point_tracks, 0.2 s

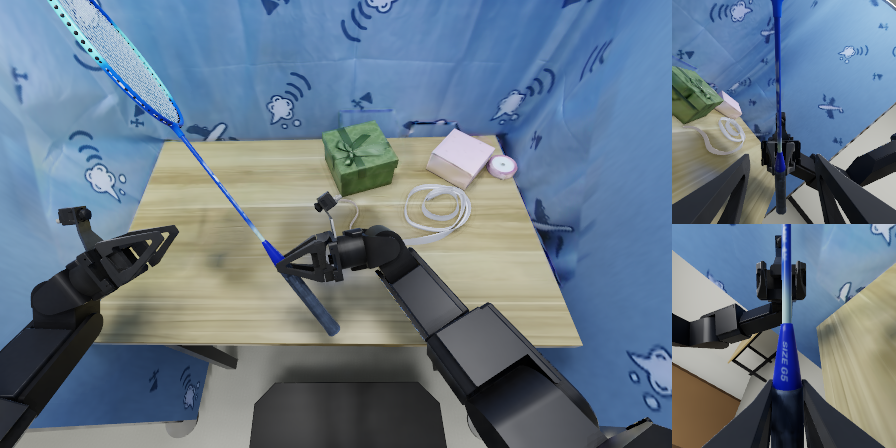R -88 69 500, -98 20 -9, -12 -15 98, 22. L -269 18 464, 86 -51 2, 12 16 -98, 52. Base. Camera 636, -1 -53 -85
0: (352.9, 250.1, 0.511)
1: (282.7, 268.7, 0.480)
2: (284.0, 261.5, 0.521)
10: (95.8, 275.3, 0.462)
11: (151.7, 240.4, 0.429)
12: (172.6, 231.0, 0.499)
base: (0.000, 0.000, 0.000)

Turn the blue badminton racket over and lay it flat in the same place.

0: (350.4, 250.9, 0.509)
1: (280.2, 267.5, 0.488)
2: (280.8, 264.0, 0.507)
10: (95.8, 275.5, 0.462)
11: (151.5, 240.5, 0.429)
12: (172.6, 231.1, 0.499)
